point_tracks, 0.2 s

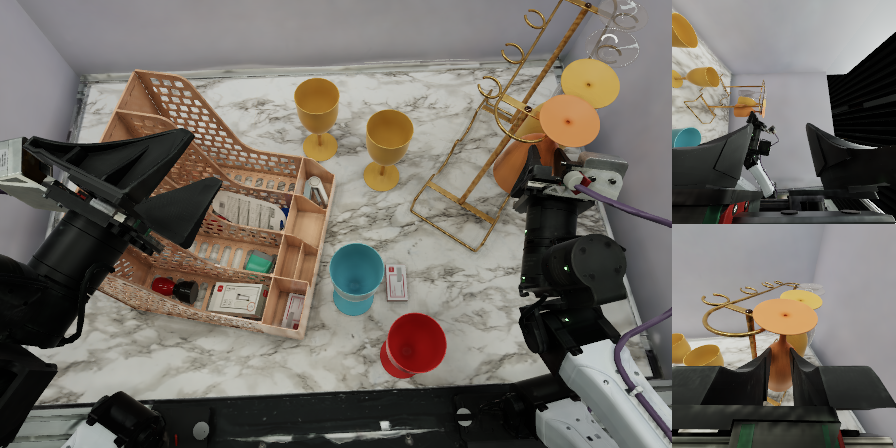R 293 -96 598, 18 -96 21, 98 15 -16, 27. L -140 -56 408, 46 -83 30, -3 -35 -93, 87. Camera 797, -1 -40 -92
0: (540.1, 238.0, 0.572)
1: (529.7, 152.4, 0.601)
2: (565.1, 156.7, 0.594)
10: (109.4, 275.1, 0.372)
11: (165.9, 134.3, 0.358)
12: (205.6, 189.3, 0.458)

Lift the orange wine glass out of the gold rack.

0: (545.5, 232.2, 0.559)
1: (537.9, 143.6, 0.583)
2: (573.8, 148.8, 0.576)
10: (109.2, 275.0, 0.371)
11: (165.9, 133.9, 0.358)
12: (205.6, 189.5, 0.458)
